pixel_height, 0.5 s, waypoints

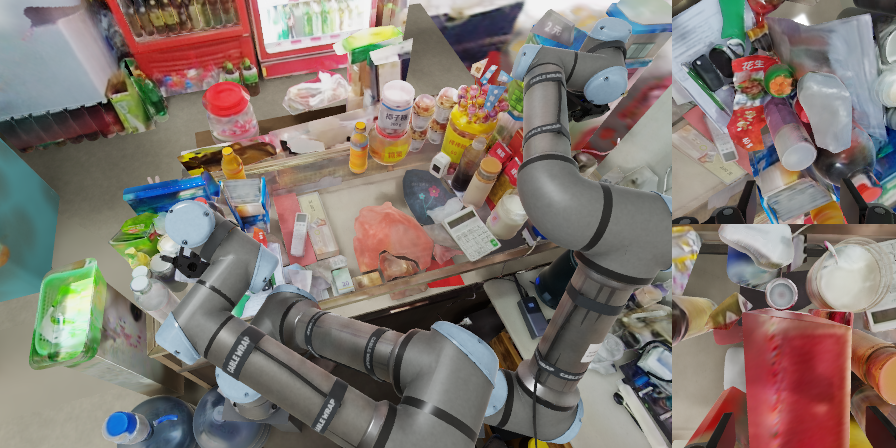R 602 802 797, 0 100 0, -94 0 -33, 88. L -271 802 464, -13 88 45, -95 -25 21, 61. Camera 1097, 1 85 52, 100 -1 0

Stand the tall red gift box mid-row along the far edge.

R536148240500501499500 L220233295
